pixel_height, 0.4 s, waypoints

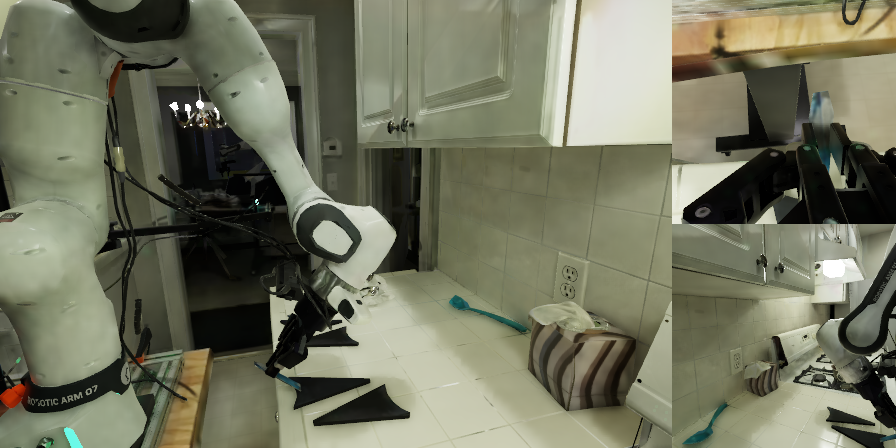R -133 395 546, -62 77 -11, -16 1 99, 17. Camera 462, -1 23 97, 100 4 0

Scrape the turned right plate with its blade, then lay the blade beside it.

R280372054500500501483
